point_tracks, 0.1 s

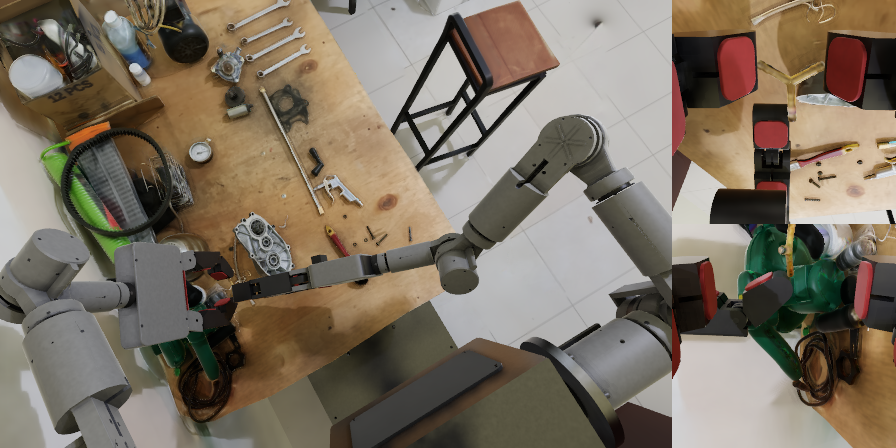R -186 155 876, -92 24 30, 33 11 94, 106. L -257 155 902, 32 12 94, -14 -97 18, 25. Camera 1056, 1 -18 -98
0: (302.1, 280.9, 0.840)
1: (239.8, 292.7, 0.817)
2: (268.8, 289.8, 0.935)
10: (193.7, 291.7, 0.790)
11: (226.8, 279.9, 0.906)
12: (228.6, 299.2, 0.898)

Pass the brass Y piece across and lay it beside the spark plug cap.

0: (302.0, 280.9, 0.840)
1: (239.8, 292.7, 0.817)
2: (268.9, 289.7, 0.935)
10: (195.4, 293.3, 0.787)
11: (228.8, 283.2, 0.903)
12: (230.4, 298.5, 0.896)
